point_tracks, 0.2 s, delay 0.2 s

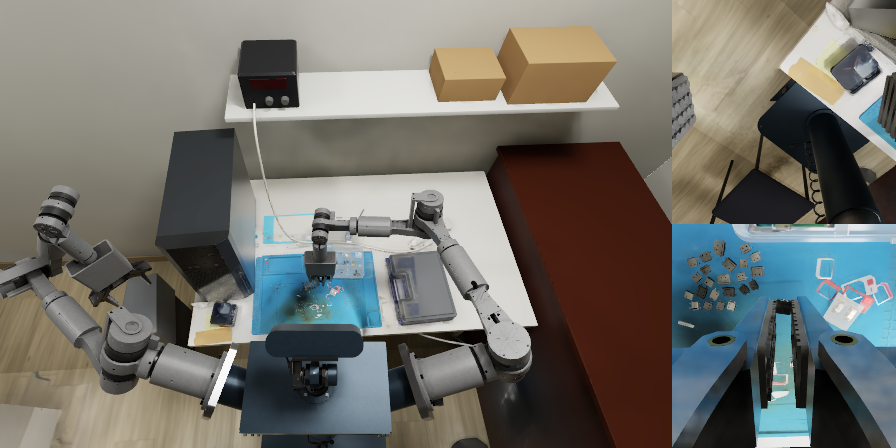R -53 203 1255, -3 52 86, 100 1 3, 8. L -540 181 952, 2 55 84, 73 -58 36, 81. Camera 1243, 2 -51 -86
0: (320.5, 267.7, 1.152)
1: (316.8, 281.8, 1.254)
2: (324.7, 281.8, 1.255)
10: (108.3, 272.6, 0.851)
11: (150.4, 280.2, 0.970)
12: (114.9, 304.6, 0.934)

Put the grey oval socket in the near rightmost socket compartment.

0: (357.6, 252.2, 1.185)
1: (351.7, 267.0, 1.288)
2: (358.5, 267.1, 1.289)
10: (108.2, 272.7, 0.851)
11: (150.4, 280.2, 0.970)
12: (114.9, 304.6, 0.934)
